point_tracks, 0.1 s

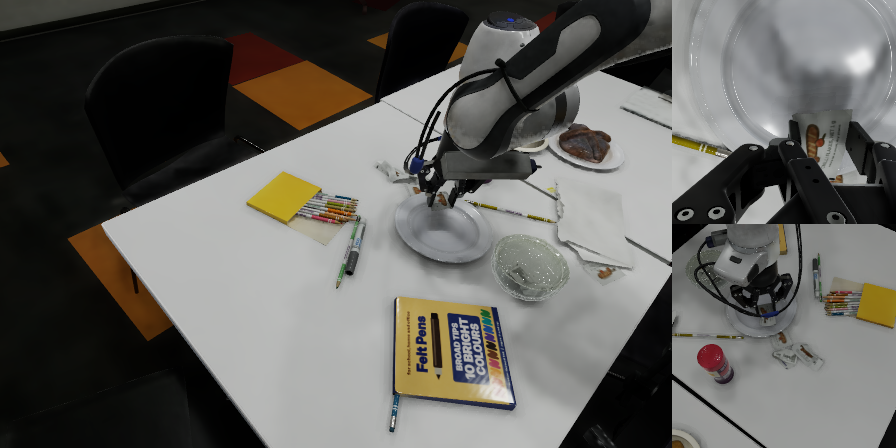R 202 -45 845, -9 66 75, -100 -3 -9, 39. Camera 591, 8 -71 -70
0: (459.6, 152.1, 0.755)
1: (455.9, 201.1, 0.848)
2: (426.0, 200.1, 0.843)

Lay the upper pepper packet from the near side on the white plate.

0: (475.7, 163.0, 0.731)
1: (467.6, 209.4, 0.827)
2: (442.5, 210.3, 0.821)
